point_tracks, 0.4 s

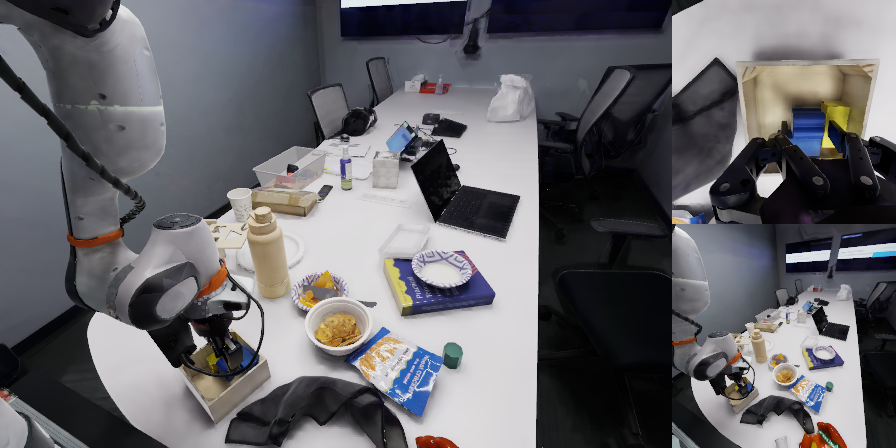R -230 286 691, 4 85 52, -72 -33 60, 53. Camera 645, -5 -85 -53
0: (212.8, 320.3, 0.628)
1: (235.9, 370.6, 0.669)
2: (217.7, 350.3, 0.713)

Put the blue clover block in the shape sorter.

0: (213.6, 321.6, 0.632)
1: (236.1, 371.9, 0.672)
2: (218.3, 351.2, 0.717)
